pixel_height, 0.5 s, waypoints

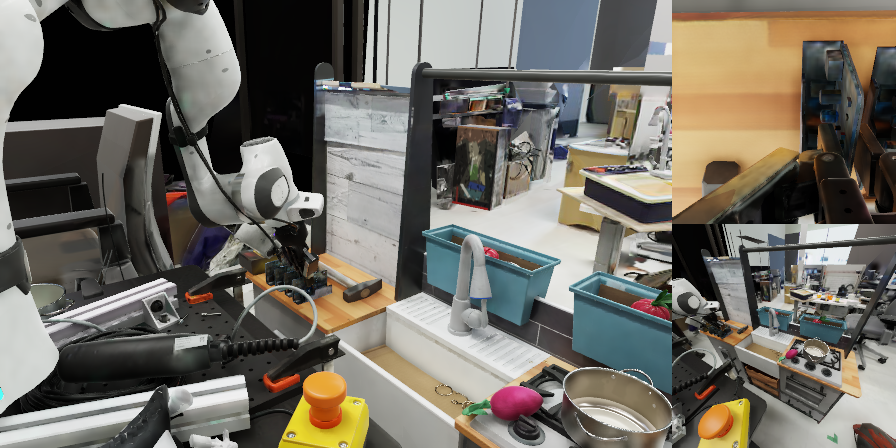R -68 468 1005, 24 95 19, -61 0 79, 15. Camera 512, 0 31 95, 100 0 0

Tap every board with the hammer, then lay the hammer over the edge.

R313253107502533511512
